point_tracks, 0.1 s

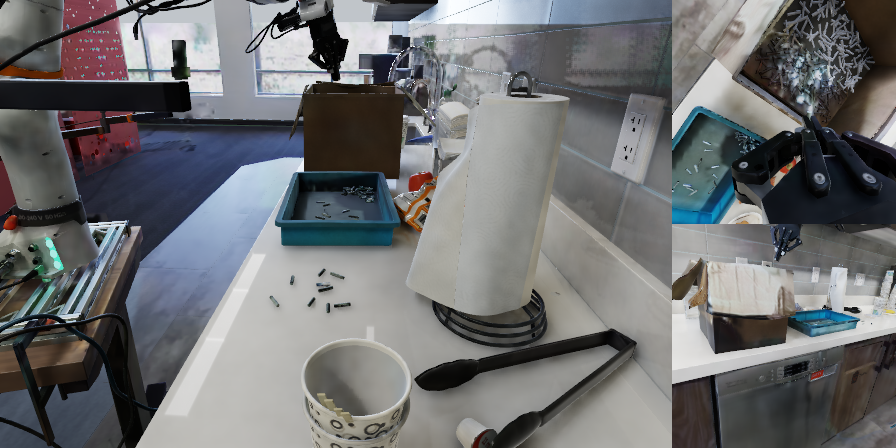R -1 -419 1175, 26 77 59, 75 -54 38, 5. Camera 380, 0 -92 -39
0: (324.0, 31.9, 1.104)
1: (332.4, 77.8, 1.170)
2: (339.0, 74.2, 1.180)

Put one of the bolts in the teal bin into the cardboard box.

0: (323.2, 27.2, 1.135)
1: (334.0, 71.3, 1.202)
2: (339.0, 68.1, 1.209)
